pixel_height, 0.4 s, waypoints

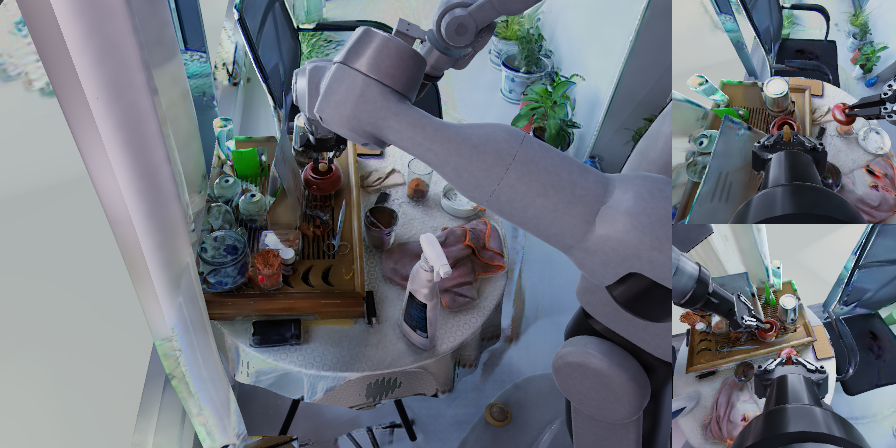R 95 796 994, -41 91 10, 23 0 97, 12. L -27 842 942, -2 92 39, 100 -1 6, 18. Camera 974, 0 74 68, 100 0 0

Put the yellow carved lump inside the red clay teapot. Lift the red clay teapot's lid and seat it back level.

R381131178500500500493 L322167116500500500493
